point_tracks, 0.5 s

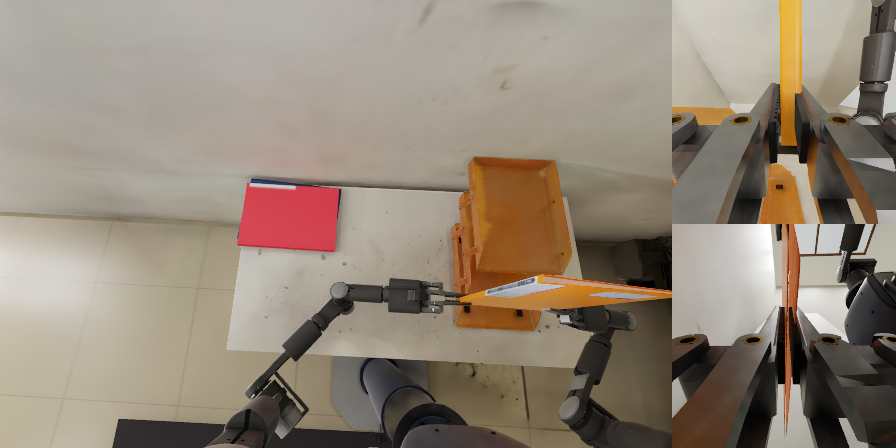R 533 207 789, -91 -21 -36, -9 94 -33, 3. L 330 194 811, 96 0 -29, -10 94 -34, 9. Camera 1119, 0 -29 -96
0: (580.2, 312.6, 0.832)
1: (549.3, 302.4, 0.793)
2: (550.6, 312.0, 0.785)
10: (416.5, 296.7, 0.847)
11: (464.9, 305.6, 0.806)
12: (464.5, 294.0, 0.816)

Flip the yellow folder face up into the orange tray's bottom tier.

0: (585.7, 326.2, 0.833)
1: (555.3, 308.3, 0.802)
2: (557.8, 315.8, 0.789)
10: (424.9, 299.5, 0.838)
11: (474.1, 305.2, 0.804)
12: (473.0, 298.0, 0.816)
